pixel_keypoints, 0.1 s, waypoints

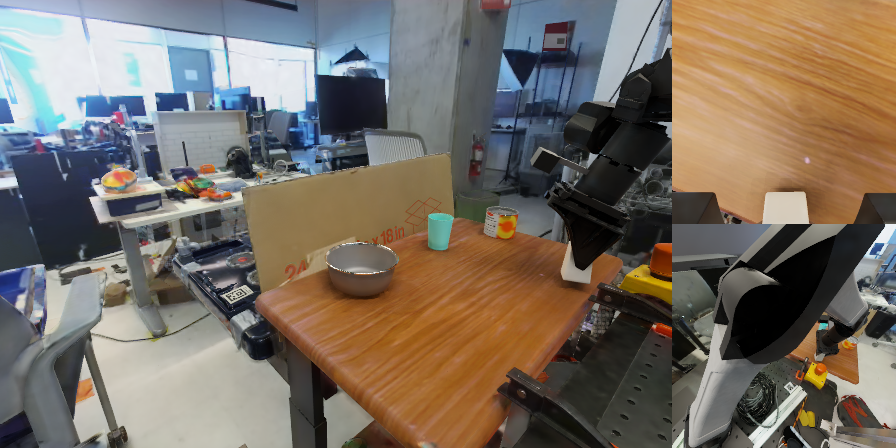R 387 55 512, -35 82 45, 47 -26 84, 29. Camera 274, -1 -94 -33

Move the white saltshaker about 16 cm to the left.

R809432481747536516745528469
